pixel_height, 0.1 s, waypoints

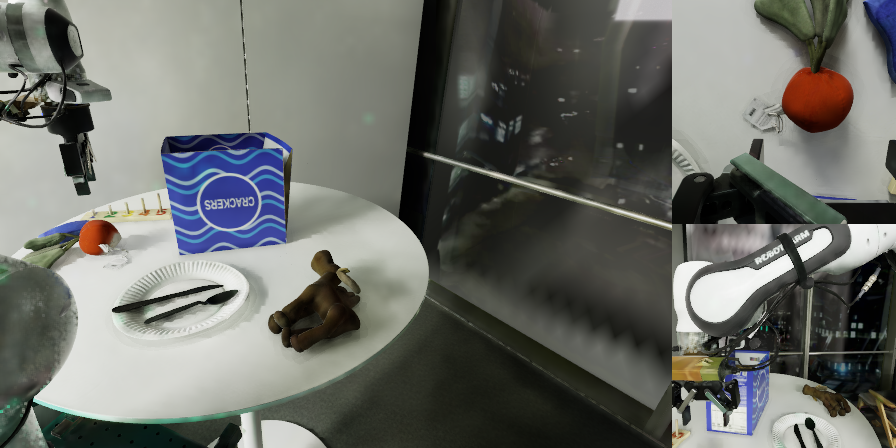R -498 284 714, 2 100 -2, -42 3 91, 87. Camera 435, 2 44 90, 100 -4 0

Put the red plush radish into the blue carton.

R087197130502508502501
